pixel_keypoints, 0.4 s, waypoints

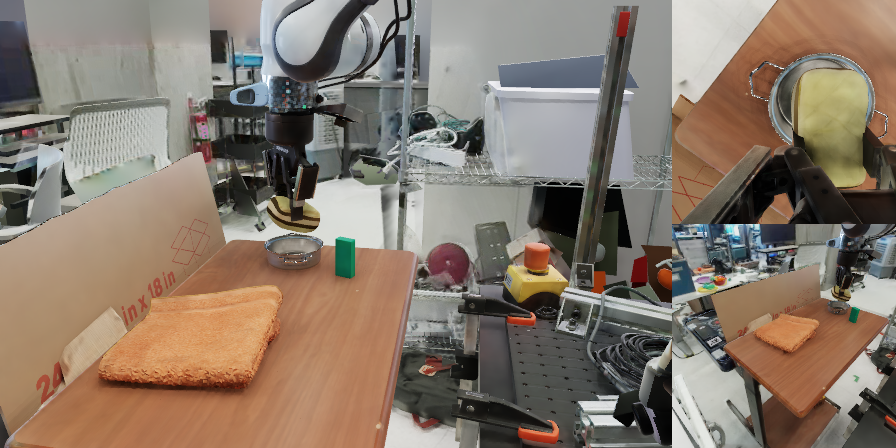R -76 -22 968, -2 95 32, 52 28 -81, 41. Camera 363, 0 -95 -30

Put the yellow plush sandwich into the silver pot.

R454364499450472477456477511
